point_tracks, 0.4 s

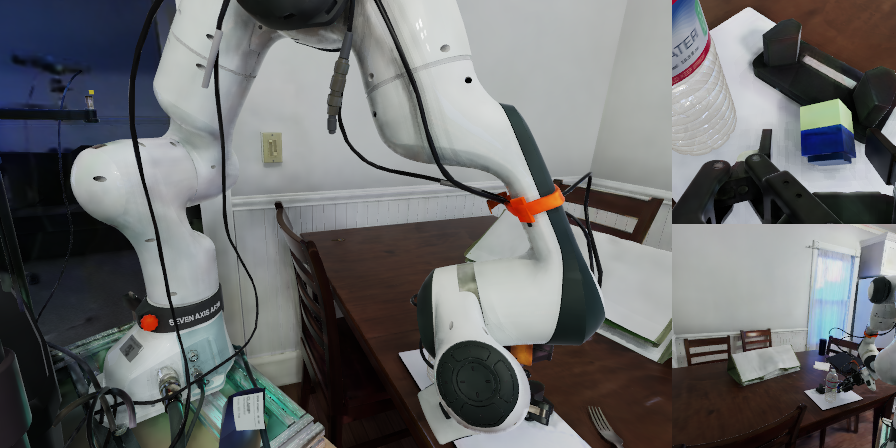R 270 288 586, 42 42 80, 83 16 -53, 70. Camera 497, 0 -95 -30
0: (493.0, 393.4, 0.490)
1: (469.5, 385.1, 0.610)
2: (527.8, 408.0, 0.562)

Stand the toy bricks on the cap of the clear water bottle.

0: (498.1, 398.6, 0.495)
1: (473.8, 389.0, 0.615)
2: (532.2, 412.1, 0.567)
